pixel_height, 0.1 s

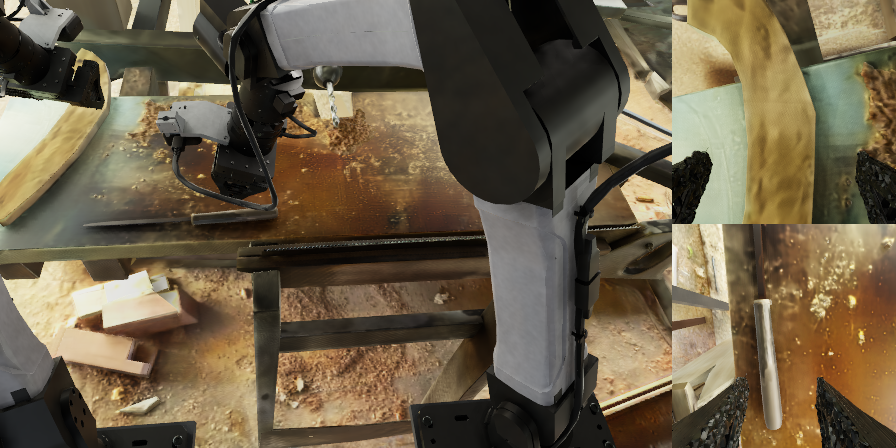R -112 484 398, -35 94 0, -1 -1 100, 45. L -379 490 561, 7 91 41, 99 0 -16, 94. Camera 549, 4 82 57, 100 -5 0

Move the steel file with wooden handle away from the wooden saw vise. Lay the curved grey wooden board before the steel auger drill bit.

R221186062498492502499 L068096060500500500500
